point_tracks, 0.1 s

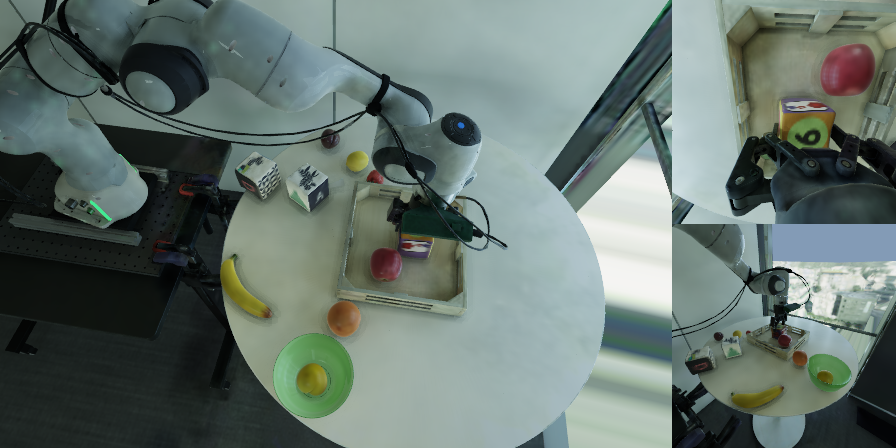R 189 18 941, -4 51 86, -99 -14 4, 88. Camera 874, 1 -52 -86
0: (427.9, 203.4, 0.838)
1: (438.9, 235.0, 0.939)
2: (393.1, 228.4, 0.943)

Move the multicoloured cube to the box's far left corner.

0: (427.6, 203.2, 0.840)
1: (431.5, 233.8, 0.940)
2: (402.5, 229.8, 0.945)
